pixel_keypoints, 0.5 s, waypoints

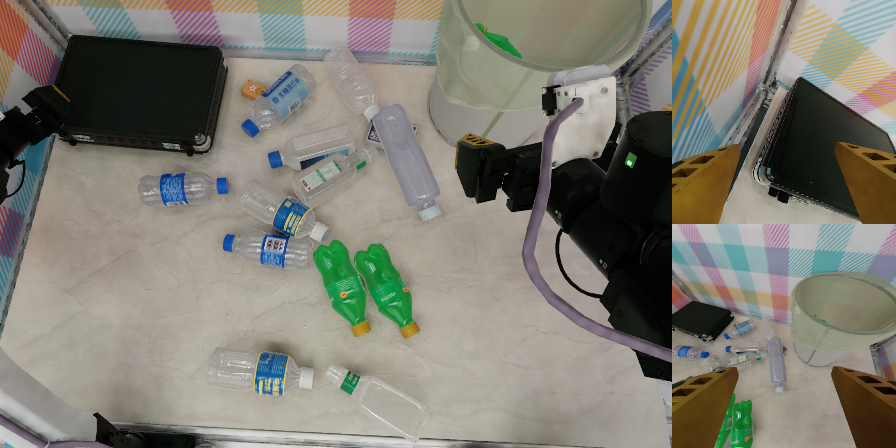R 193 -97 465, -21 -66 72, 97 -23 7, 93. L -522 -205 756, 2 -70 72, 88 -33 -35, 92. Camera 753, 0 -30 -95

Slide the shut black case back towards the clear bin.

R746469500626384500727349500 L183390524254323517213350527
